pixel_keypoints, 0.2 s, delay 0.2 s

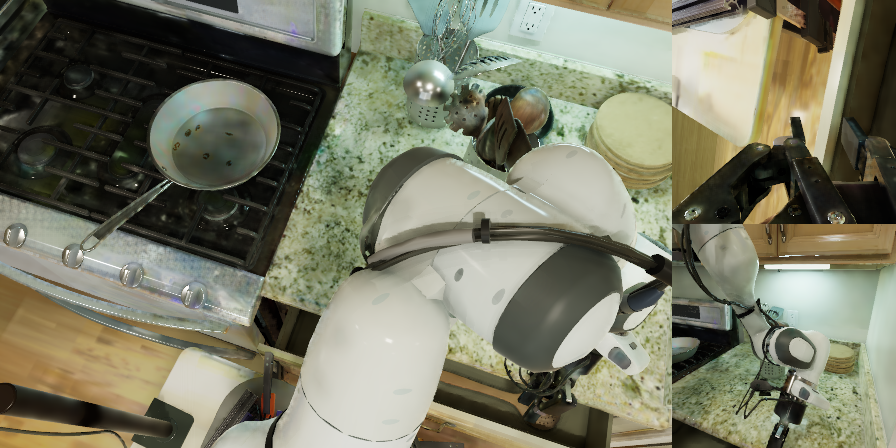R 328 311 898, -38 82 43, 9 -43 90, 34. Camera 964, 0 -42 -91

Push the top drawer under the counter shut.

R732697508695785512688753506
